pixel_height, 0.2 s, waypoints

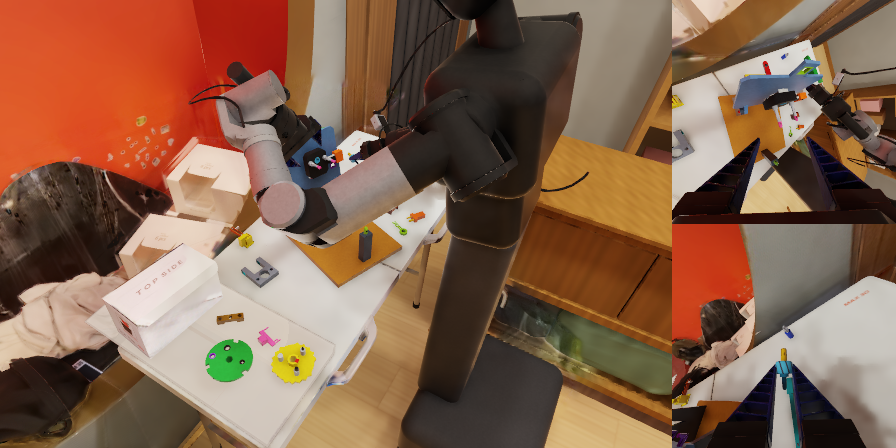R 58 856 1221, -71 50 49, 70 43 57, 23. L -68 655 954, 31 77 56, 72 -57 39, 70. Camera 942, 0 68 73, 100 0 0

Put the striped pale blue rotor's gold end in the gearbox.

R355162112485494521477 L308153287500500500499
